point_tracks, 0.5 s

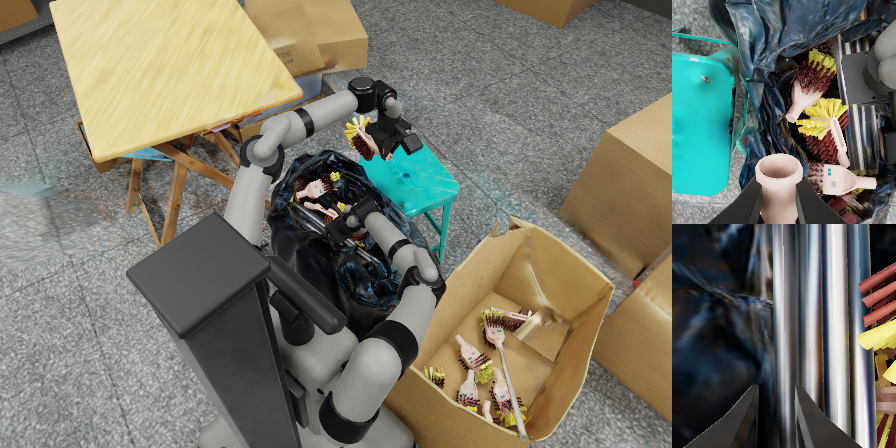R -19 36 1446, -48 33 81, 67 -46 58, 18. L 131 -181 1274, 1 68 73, -82 43 -38, 13. Camera 1695, 0 -60 -80
0: (350.0, 222.7, 1.348)
1: (325.3, 239.2, 1.435)
2: (334.1, 233.0, 1.457)
10: (389.1, 116.1, 1.186)
11: (381.0, 157.1, 1.268)
12: (390.9, 152.4, 1.280)

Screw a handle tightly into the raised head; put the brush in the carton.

0: (349.2, 226.5, 1.361)
1: (324.5, 242.7, 1.447)
2: (333.5, 236.4, 1.470)
10: (389.2, 116.1, 1.186)
11: (383.0, 156.2, 1.270)
12: (389.0, 153.3, 1.278)
